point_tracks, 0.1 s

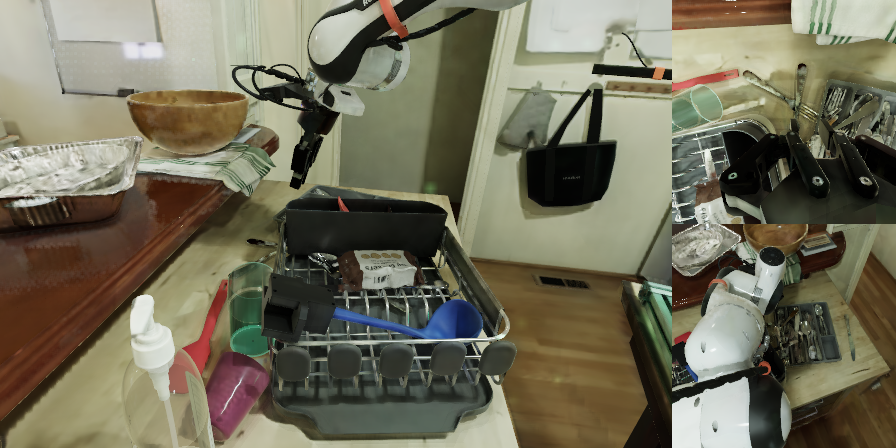R -78 -91 803, -32 84 44, 19 -39 90, 30. Camera 454, 4 -89 -45
0: (315.7, 124.9, 0.750)
1: (294.9, 183.6, 0.780)
2: (301.5, 176.6, 0.825)

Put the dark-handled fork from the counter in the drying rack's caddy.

0: (296.6, 144.1, 0.772)
1: (279.9, 201.1, 0.806)
2: (288.3, 192.8, 0.850)
